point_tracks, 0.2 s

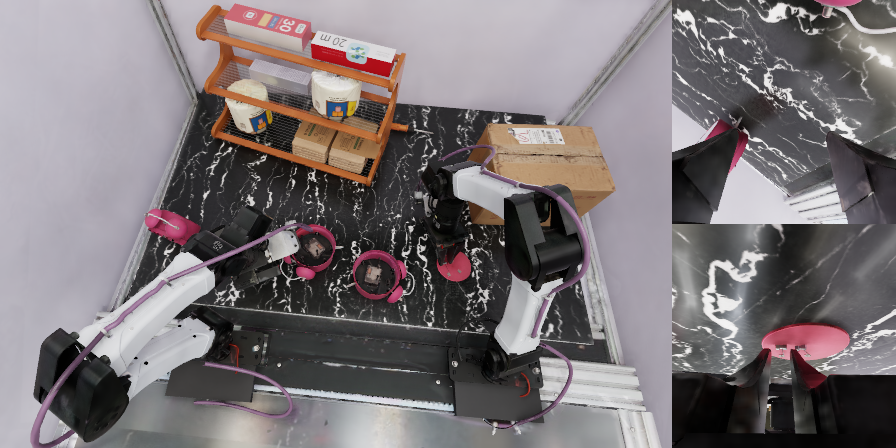R 271 84 927, 5 63 78, 96 -25 14, 16. L -219 73 850, 0 1 100, 36 93 -1, 85. Camera 882, 1 -45 -89
0: (453.9, 228.1, 0.833)
1: (437.8, 259.6, 0.924)
2: (451.1, 255.9, 0.929)
10: (225.2, 260.6, 0.730)
11: (248.8, 277.2, 0.850)
12: (232.4, 234.4, 0.850)

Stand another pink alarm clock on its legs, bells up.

0: (454.0, 228.0, 0.833)
1: (437.9, 259.5, 0.924)
2: (451.2, 255.7, 0.929)
10: (226.1, 258.3, 0.723)
11: (250.8, 280.7, 0.837)
12: (247.1, 234.0, 0.846)
